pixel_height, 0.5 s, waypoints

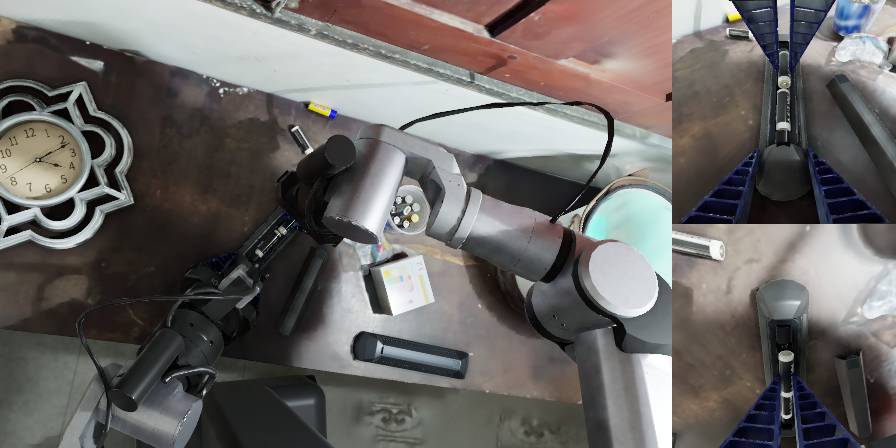R 220 823 85, 0 100 0, 74 0 -68, 13. L 152 850 14, 56 56 61, 74 0 -67, 50. Camera 866, 33 94 9, 94 -33 0

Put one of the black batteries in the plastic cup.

R328211088500499500487 L246267013499500500459
